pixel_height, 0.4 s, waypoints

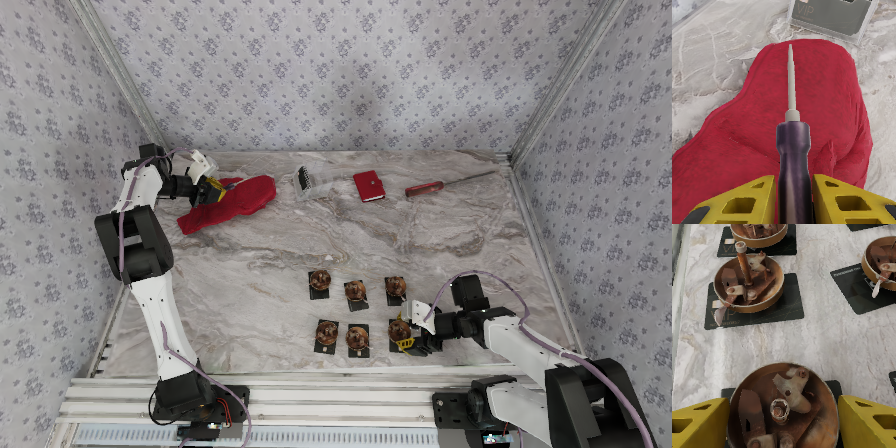R 161 833 239, -79 61 8, 13 4 99, 53. L -325 786 625, 69 61 39, 55 -9 -83, 17. Camera 868, 0 84 54, 100 -1 0

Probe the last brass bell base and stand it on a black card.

R402331035500500500486 L215187085507501504483
